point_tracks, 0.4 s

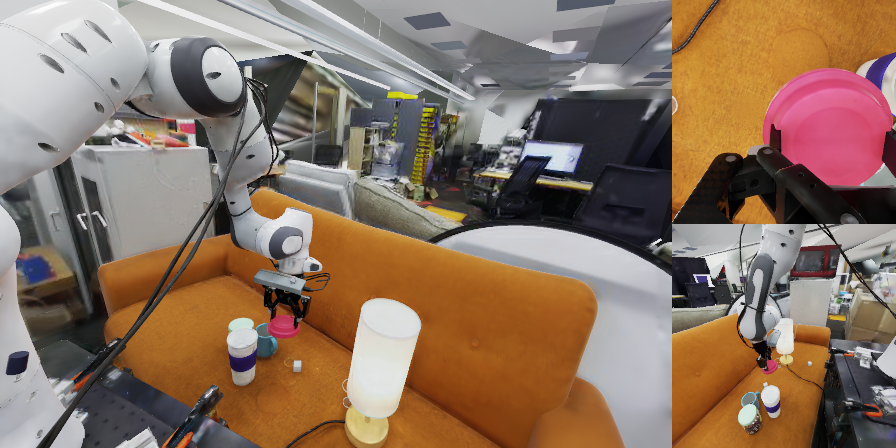R -156 297 821, -16 98 13, -95 -19 25, 70. Camera 799, 7 -94 -34
0: (289.2, 285.2, 0.805)
1: (297.7, 327.5, 0.810)
2: (270.4, 319.2, 0.833)

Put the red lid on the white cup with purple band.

0: (261.1, 276.6, 0.861)
1: (260.6, 316.1, 0.857)
2: (247.4, 311.2, 0.873)
